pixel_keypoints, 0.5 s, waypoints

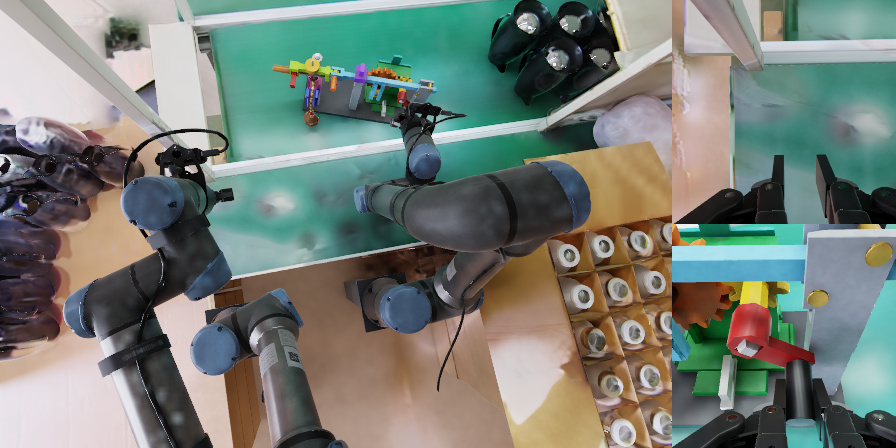R 233 -352 992, 4 -67 74, 99 13 7, 19. L -294 -61 729, -13 -11 99, 98 -17 11, 23. Camera 994, 8 -15 -99

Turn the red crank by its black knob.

R584353454574327459581328458 L360464500383459500369464501
